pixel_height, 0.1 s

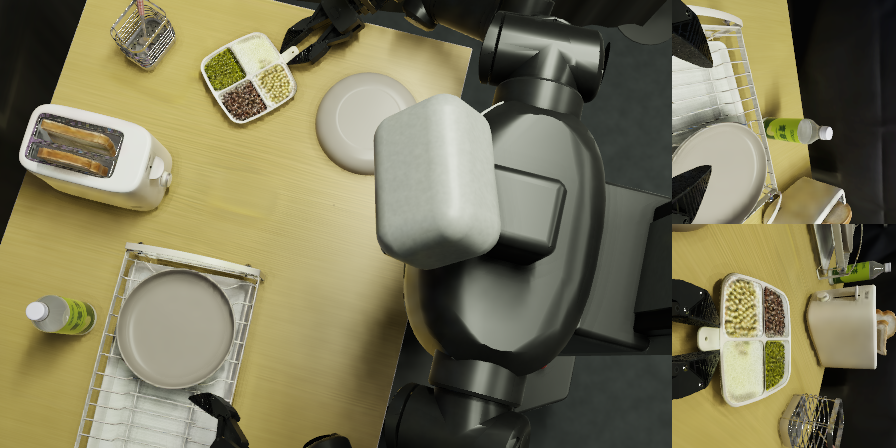R -96 1333 598, -80 37 -48, -51 0 86, 22. L -253 1121 -98, -71 58 40, 49 -1 87, 92. Camera 1353, 0 98 19, 100 0 0

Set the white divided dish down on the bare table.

R288058016499500500478
